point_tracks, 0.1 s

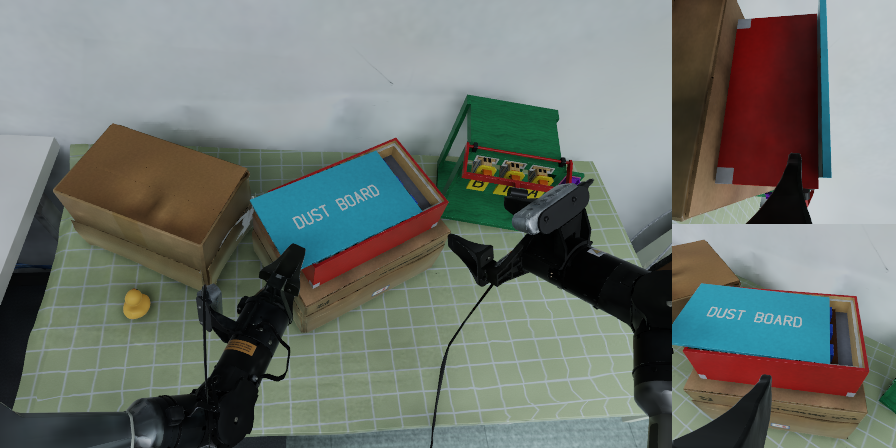R 198 0 609, -55 -37 75, 81 -47 36, 100. L -63 61 653, 33 -71 63, 19 -60 -78, 65. Camera 849, 9 -51 -86
0: (570.3, 263.4, 0.519)
1: (453.4, 245.9, 0.587)
2: (516.0, 203.1, 0.630)
10: (254.4, 340.4, 0.578)
11: (295.5, 250.6, 0.620)
12: (288.6, 282.4, 0.686)

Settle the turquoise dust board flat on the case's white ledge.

0: (570.3, 263.5, 0.519)
1: (453.4, 246.0, 0.587)
2: (516.2, 203.1, 0.630)
10: (234.0, 337.0, 0.566)
11: (282.4, 249.2, 0.613)
12: (278.1, 285.2, 0.677)
